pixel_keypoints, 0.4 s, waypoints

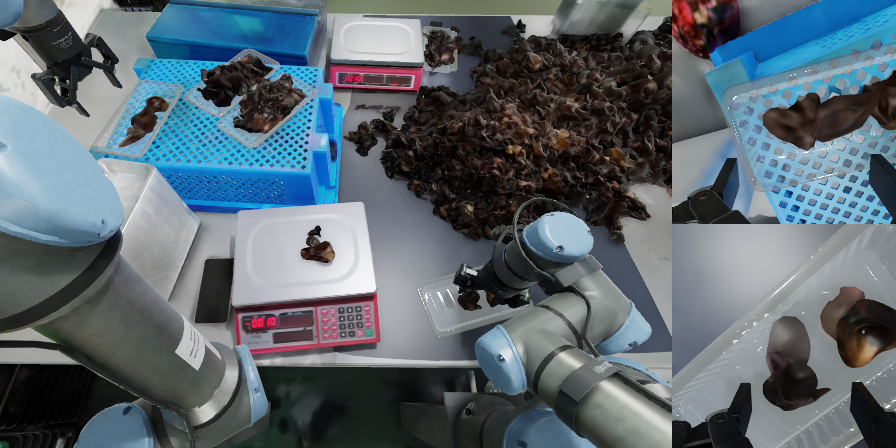R 317 161 729, 0 47 88, 91 37 -20, 68. L -487 -257 676, 0 47 88, 42 -80 43, 87. Camera 759, 0 -46 -89

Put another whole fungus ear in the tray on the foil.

R671545356617563382668595375 L226236500286295498251342502
